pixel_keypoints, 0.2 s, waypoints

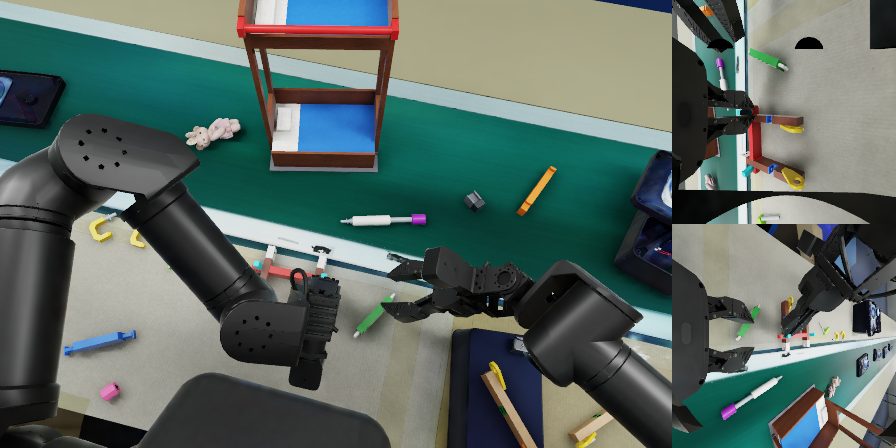R 103 124 827, -62 16 77, 25 -89 39, 49. L -26 115 861, 7 -13 99, -97 -22 4, 12. Camera 881, 0 -39 -92

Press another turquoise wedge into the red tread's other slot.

R608596500552630499560572501 L479619501474587501498595501
